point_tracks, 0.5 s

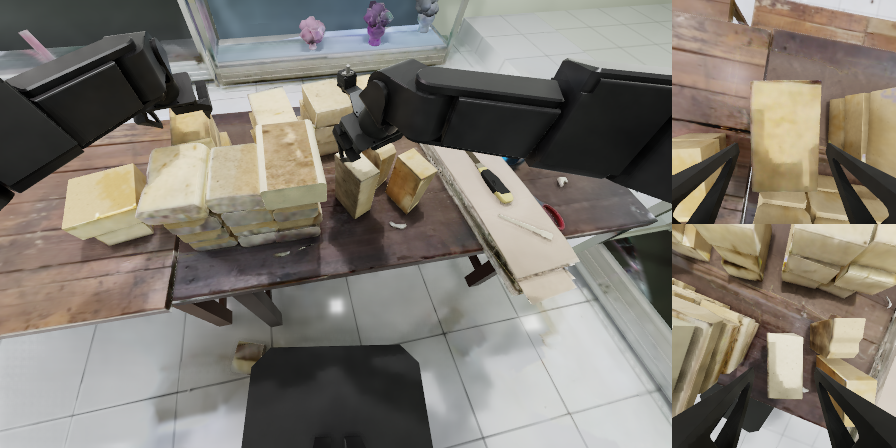R 45 -149 510, -22 21 95, 83 -47 30, 69. L -339 -235 567, -15 17 97, 94 -29 19, 98. Base. Camera 545, 2 -51 -86
0: (381.9, 111.9, 0.396)
1: (339.8, 158.5, 0.497)
2: (375.7, 141.5, 0.524)
10: (154.3, 79.3, 0.450)
11: (211.3, 112.9, 0.578)
12: (155.3, 123.9, 0.555)
base: (0.000, 0.000, 0.000)

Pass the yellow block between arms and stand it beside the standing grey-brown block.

0: (383.4, 106.8, 0.388)
1: (339.8, 154.8, 0.489)
2: (376.3, 137.4, 0.516)
10: (154.3, 79.3, 0.450)
11: (211.7, 112.8, 0.578)
12: (154.9, 124.0, 0.555)
